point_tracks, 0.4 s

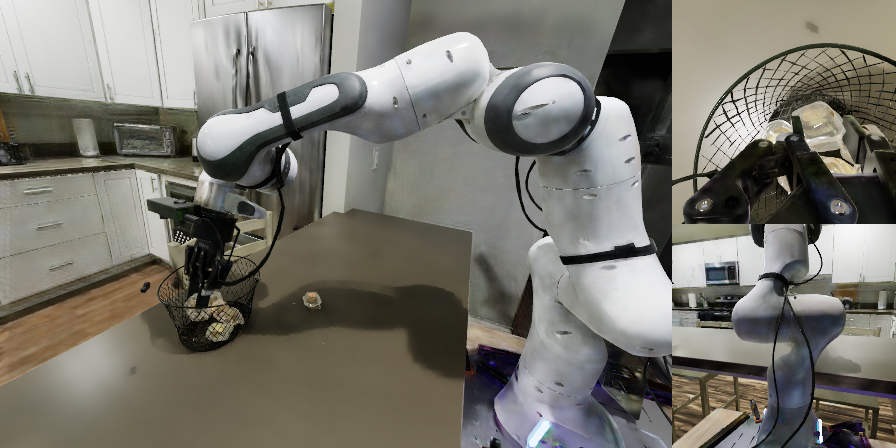R -263 141 521, -21 98 -2, -76 -16 63, 37. Camera 408, 7 -94 -34
0: (211.6, 236.5, 0.523)
1: (204.5, 303.4, 0.503)
2: (191.3, 293.5, 0.539)

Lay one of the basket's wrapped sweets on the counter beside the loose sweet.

0: (238.1, 196.5, 0.516)
1: (243.9, 262.1, 0.504)
2: (220.1, 258.1, 0.525)
